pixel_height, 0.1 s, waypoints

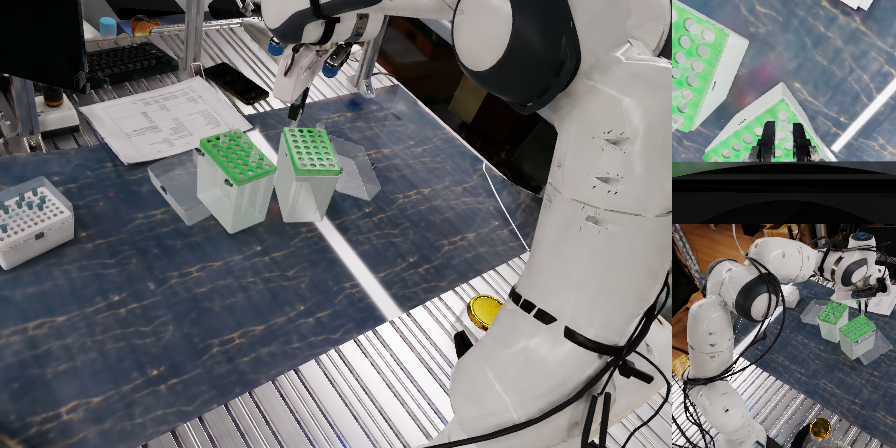R 65 591 878, 0 100 1, 35 0 94, 14. Camera 774, 16 69 71, 97 -23 0

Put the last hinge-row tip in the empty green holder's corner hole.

R293121159499501499495
